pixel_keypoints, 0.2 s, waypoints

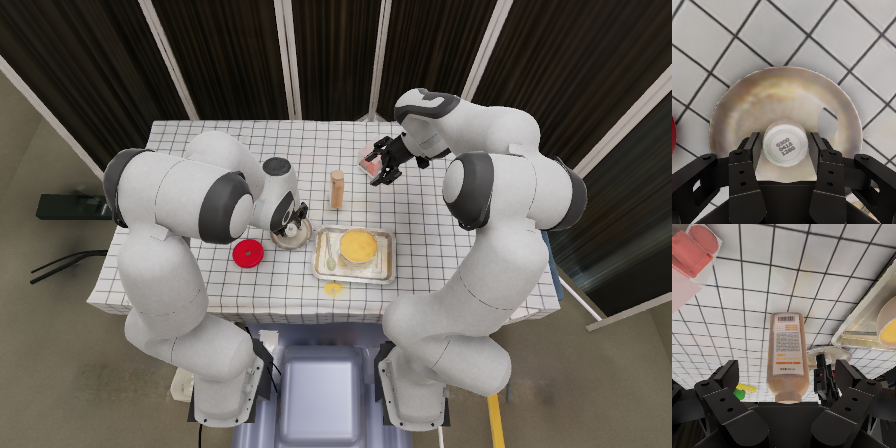R 106 -162 1176, -67 43 60, 13 87 -47, 85. L -146 14 1220, 0 47 88, 81 -52 28, 44. Camera 1107, 1 -47 -88

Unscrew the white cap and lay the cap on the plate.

R564390500531400502537445498 L451477495465496498443516493
